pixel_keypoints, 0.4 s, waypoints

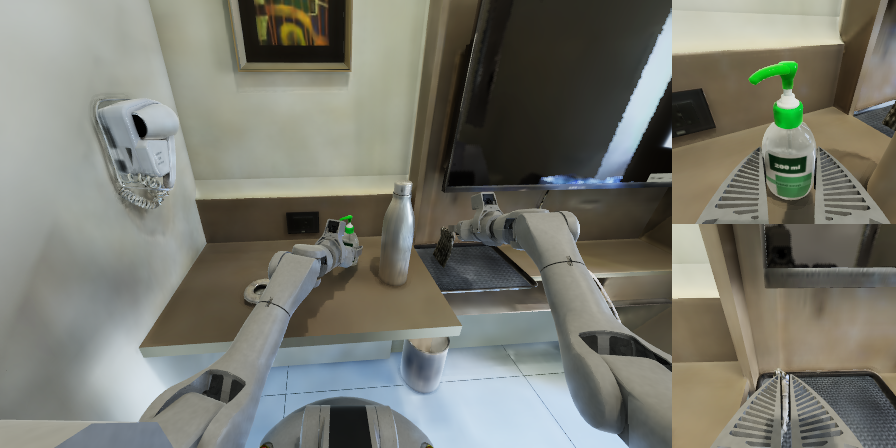R 391 14 906, -5 2 100, 100 -2 5, 8. L 45 76 899, 32 -3 95, 94 16 -31, 67. Base. Camera 555, 0 -89 -46

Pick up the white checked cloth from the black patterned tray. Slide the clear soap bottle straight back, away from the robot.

R625469453600474458605473459 L501526572518523571505520556 B499500500
